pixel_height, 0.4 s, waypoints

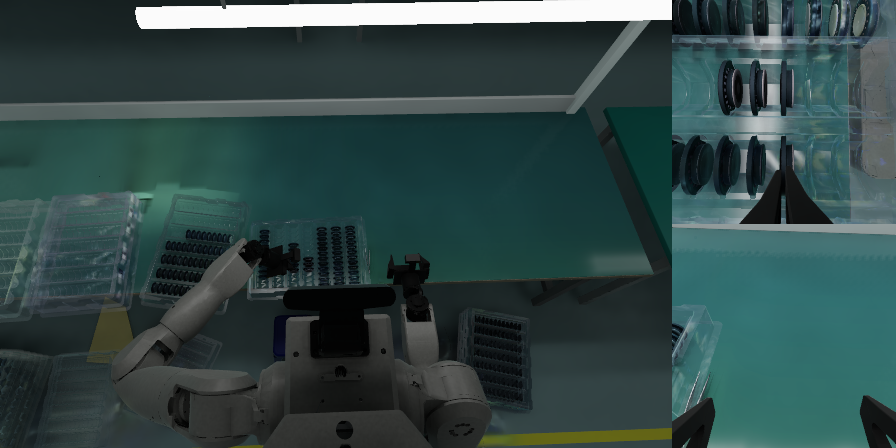R 254 1232 479, -3 37 93, 100 -3 4, 89. L -143 1313 468, 53 85 4, 7 0 -100, 3. Camera 1361, 1 90 44, 100 -2 0

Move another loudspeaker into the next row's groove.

R405258127 L290268048500500500515
